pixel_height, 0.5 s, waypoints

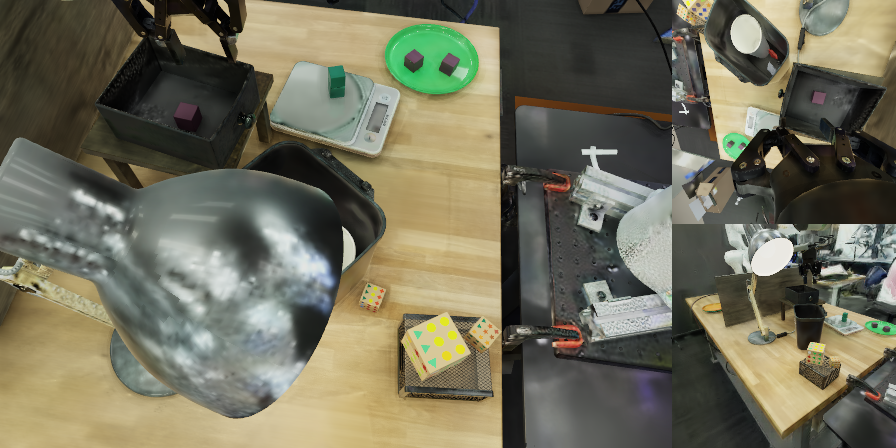R -151 440 448, 14 99 -6, -99 14 8, 62. Camera 691, 1 90 45, 100 -2 0

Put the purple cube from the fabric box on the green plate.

R174083228504515494499
